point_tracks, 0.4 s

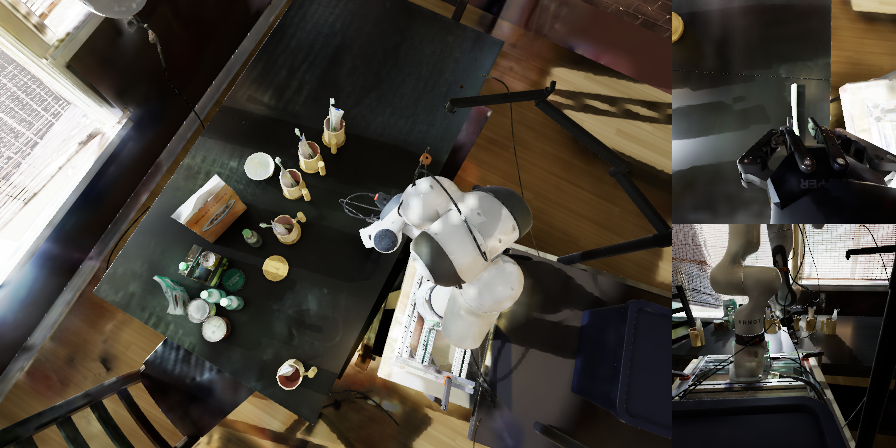R 199 -9 1299, 18 -16 97, 91 40 -10, 34. Camera 1337, 0 -24 -97
0: (388.5, 226.9, 1.182)
1: (382.9, 218.6, 1.302)
2: (396.4, 224.4, 1.296)

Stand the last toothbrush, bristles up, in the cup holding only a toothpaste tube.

0: (388.5, 228.4, 1.181)
1: (382.4, 220.5, 1.301)
2: (395.8, 226.3, 1.296)
